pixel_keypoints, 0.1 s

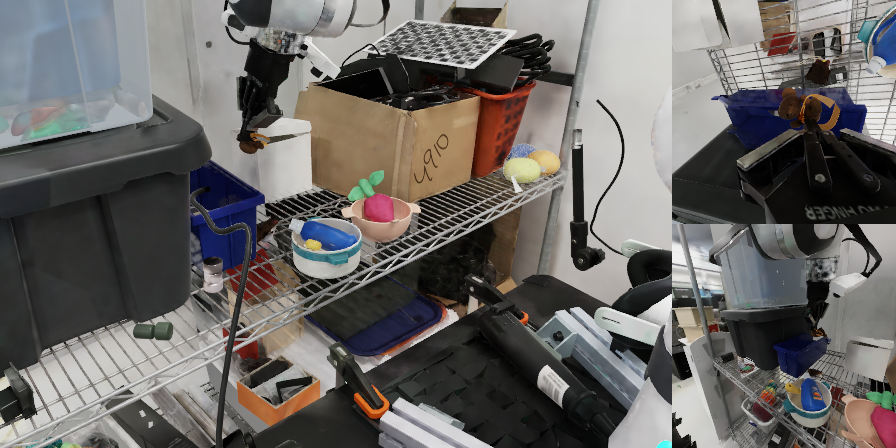R -157 -159 1004, -34 78 52, 49 62 -61, 3. Camera 555, 0 -88 -47

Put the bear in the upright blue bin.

R392285518370372510373379513
